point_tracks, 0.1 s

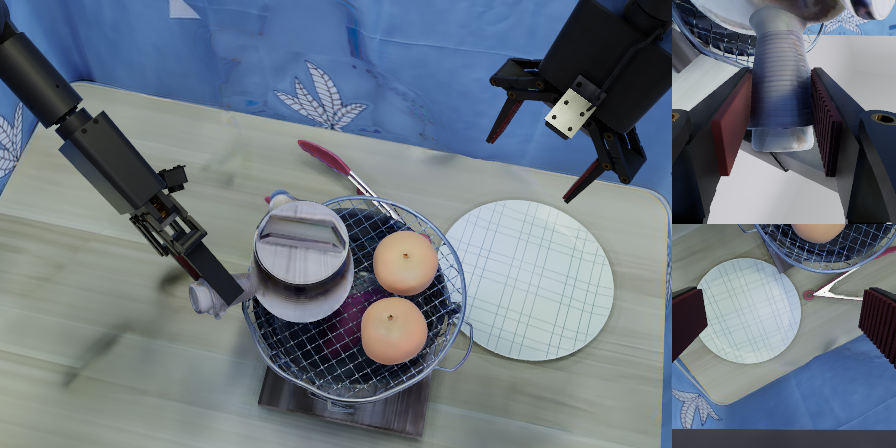R 193 -58 780, -18 45 87, -76 -63 16, 85. L -123 68 847, 61 75 26, 43 -4 -90, 32. Camera 1024, 0 -50 -87
0: (587.8, 93.2, 0.675)
1: (574.9, 198.5, 0.772)
2: (489.3, 133.1, 0.789)
10: (145.3, 203.3, 0.816)
11: (228.6, 288.1, 0.824)
12: (213.8, 286.7, 0.871)

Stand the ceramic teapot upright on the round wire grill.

0: (587.8, 93.1, 0.675)
1: (575.0, 198.5, 0.772)
2: (489.2, 132.9, 0.789)
10: (145.9, 201.0, 0.815)
11: (224.1, 285.9, 0.837)
12: (218.4, 285.4, 0.855)
